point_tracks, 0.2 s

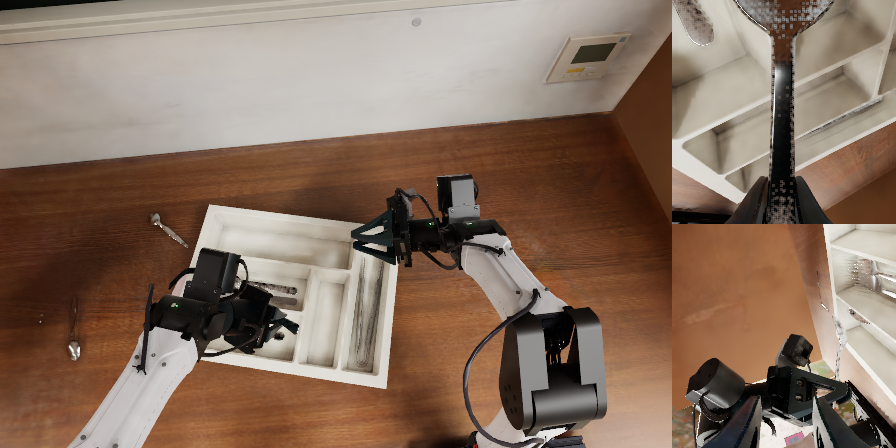R 41 28 782, -98 8 18, 19 66 73, 27. L -101 168 789, 53 20 83, 31 -95 3, 13. Camera 917, -2 -45 -89
0: (428.0, 234.7, 0.761)
1: (357.0, 231.2, 0.765)
2: (360.9, 248.0, 0.799)
10: (231.0, 316.7, 0.690)
11: (282.6, 309.5, 0.789)
12: (276.8, 327.0, 0.789)

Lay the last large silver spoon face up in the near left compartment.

0: (428.0, 234.7, 0.761)
1: (357.0, 231.2, 0.765)
2: (360.9, 248.1, 0.799)
10: (230.3, 315.6, 0.687)
11: (269.7, 314.7, 0.797)
12: (266.4, 325.6, 0.794)
